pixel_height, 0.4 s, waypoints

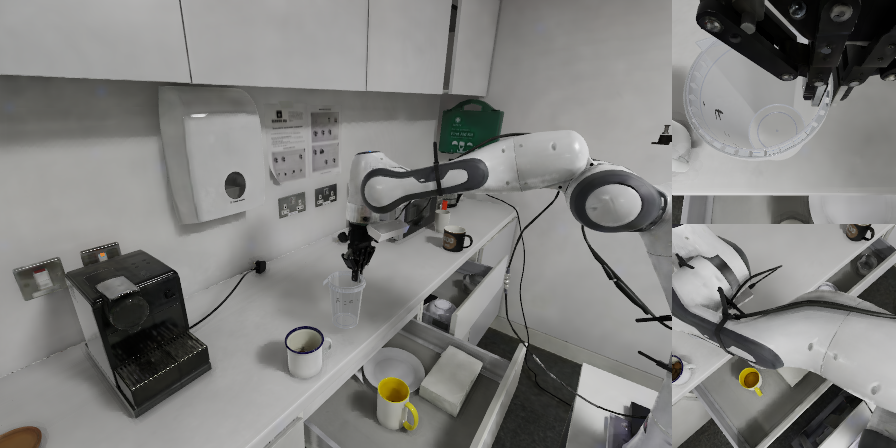R 57 456 794, -7 99 -10, 65 12 75, 8. Camera 601, 0 35 94, 100 0 0

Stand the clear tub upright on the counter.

R354281124504500498492
